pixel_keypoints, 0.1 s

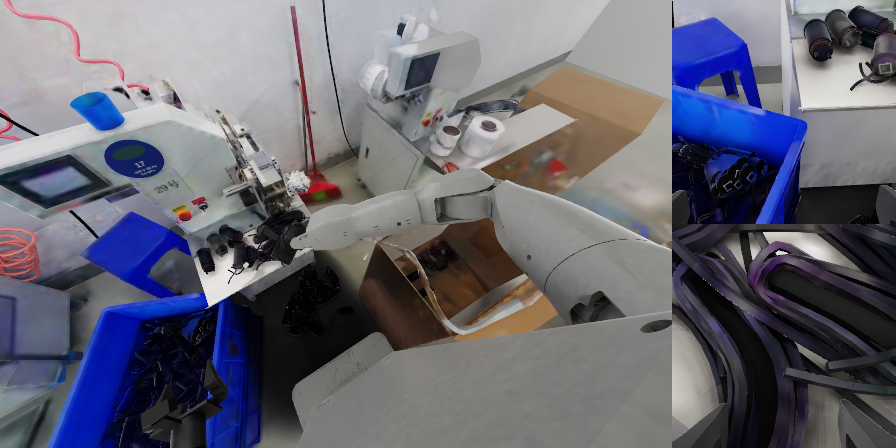R -194 100 780, -44 33 83, 34 -80 50, 52. L -336 352 497, -47 -50 73, 87 -41 28, 89. Base. Head -30 58. Camera 741, 1 -53 -85

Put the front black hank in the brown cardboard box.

R455529502443552506450531499 L354824500 B500500500
